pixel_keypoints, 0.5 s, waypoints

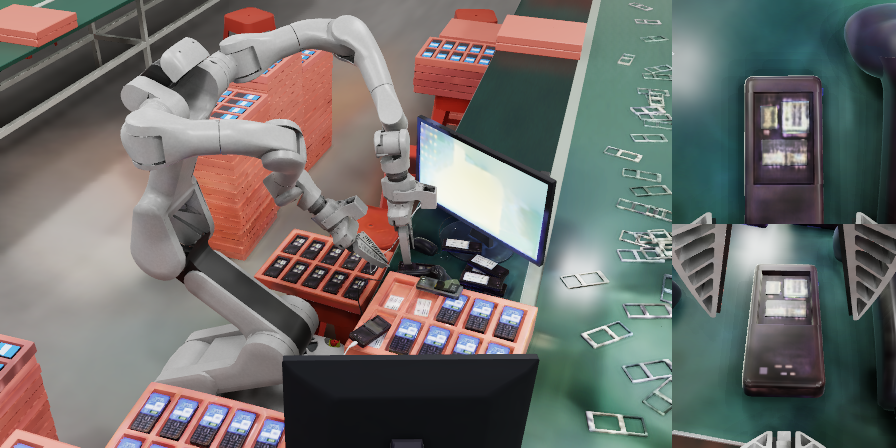R 129 107 2052, 72 64 27, -18 55 -82, 7. L 200 77 2017, 17 83 53, -19 55 -81, 62. Camera 1266, 0 -83 -56

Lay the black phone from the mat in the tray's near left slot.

R516516500547554498545560502 L574503508577572506581543509
